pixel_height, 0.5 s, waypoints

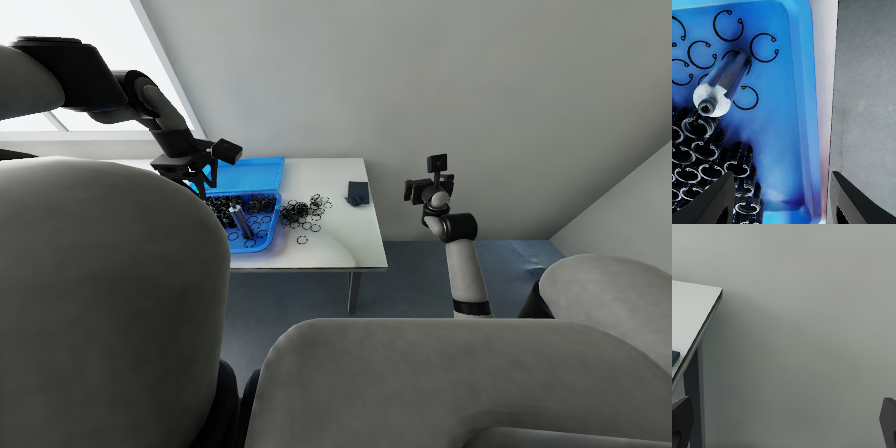R 271 329 527, 1 11 99, 99 -16 1, 89. L -297 247 358, 0 100 2, -3 2 -100, 45. Base. Camera 477, 0 71 71, 100 1 0

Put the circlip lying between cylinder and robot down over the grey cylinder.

R421180149500500500500 L206190231500500500501 B520487500
